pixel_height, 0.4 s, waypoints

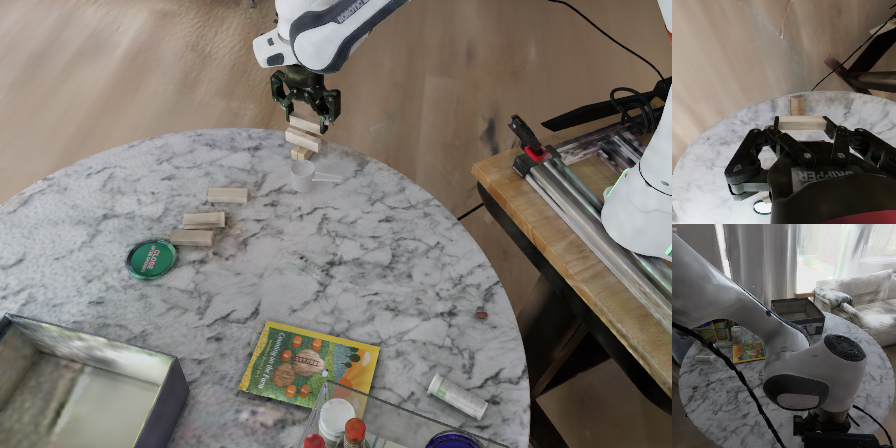R -56 807 915, 0 100 -1, 88 -1 -48, 75. Camera 871, 0 78 63, 100 0 0

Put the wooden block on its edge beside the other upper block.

R309124064501499500460
